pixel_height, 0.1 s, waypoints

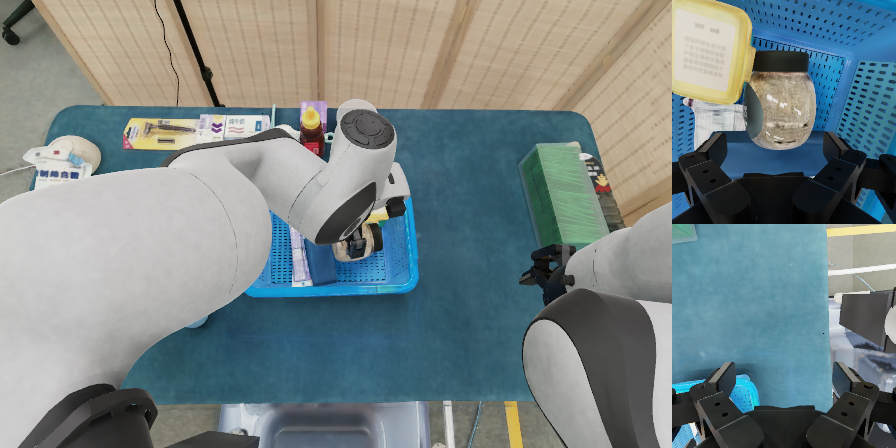R 278 527 90, 0 100 0, -9 0 -100, 85. L 35 717 287, -4 100 -2, 24 -1 -97, 85. Camera 826, 2 92 39, 100 -2 0

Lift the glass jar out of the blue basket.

L345235094500500500499
